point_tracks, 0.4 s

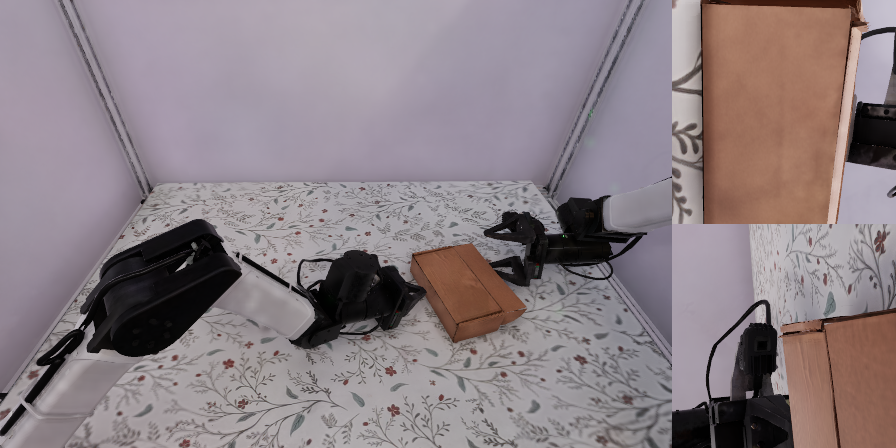R 303 55 698, -96 7 26, 21 77 60, 95. L 160 128 674, 86 -6 51, 24 -83 -51, 0. Camera 578, -2 -77 -64
0: (558.2, 248.9, 0.667)
1: (491.2, 229.7, 0.663)
2: (488.3, 271.7, 0.733)
10: (368.7, 302.1, 0.613)
11: (421.8, 287.4, 0.669)
12: (418.0, 295.0, 0.680)

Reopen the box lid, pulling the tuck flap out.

0: (558.2, 248.7, 0.667)
1: (491.2, 229.7, 0.663)
2: (488.4, 271.7, 0.732)
10: (373.0, 300.9, 0.615)
11: (425.4, 285.8, 0.671)
12: (421.6, 293.4, 0.681)
